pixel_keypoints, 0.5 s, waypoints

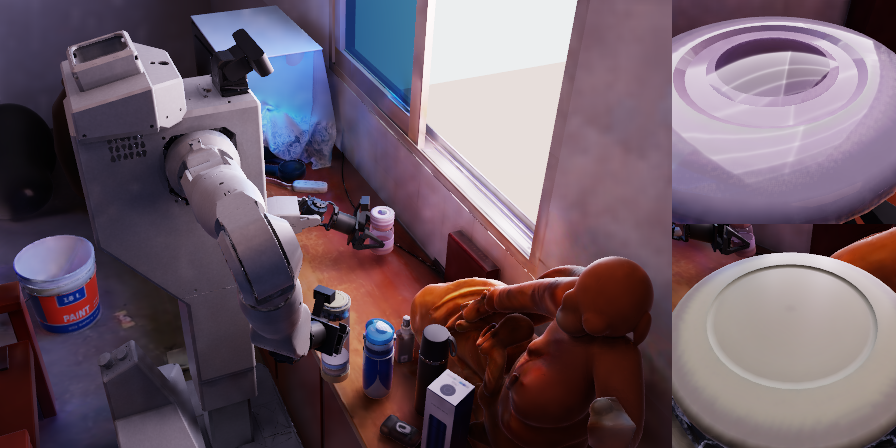R -6 235 1612, 45 -1 90, 86 27 -43, 68. L 130 39 2082, 92 35 15, -8 56 -82, 73. Camera 1293, 0 -83 -56

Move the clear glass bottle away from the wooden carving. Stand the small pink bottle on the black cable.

R479613563487597558516612562 L517475532555503541551480537
